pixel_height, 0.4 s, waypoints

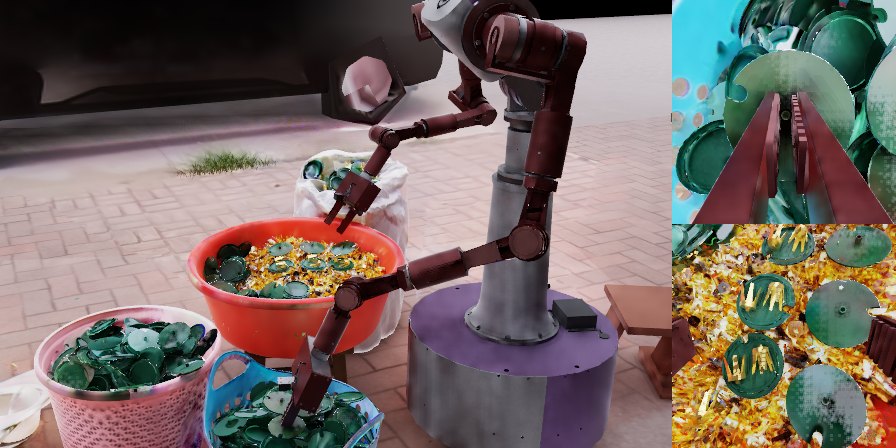R -3 776 2120, -55 79 -27, -35 7 93, 92. L -100 931 1368, -41 91 -6, -10 2 99, 6. Camera 1284, 0 34 94, 100 0 0

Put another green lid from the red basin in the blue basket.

R338235479513491470500 L288419353500500500494
